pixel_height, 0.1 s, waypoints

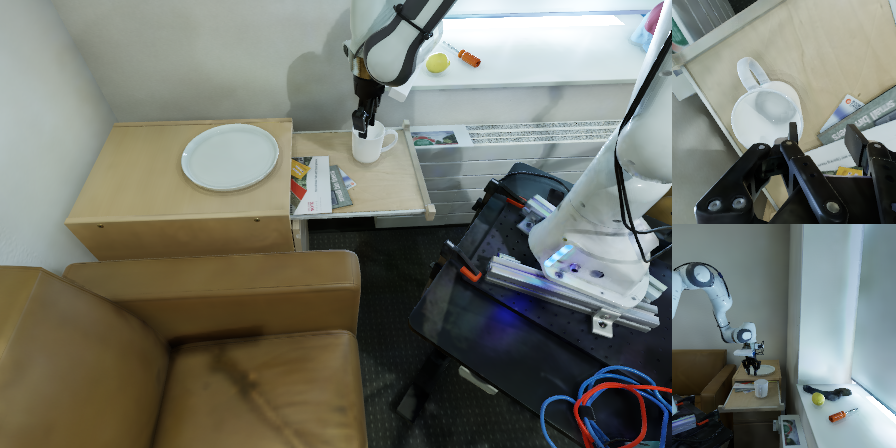R 78 611 761, 2 100 4, -41 5 -91, 50. Camera 761, 0 80 60, 100 0 0

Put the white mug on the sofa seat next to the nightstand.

R366127149501499500501
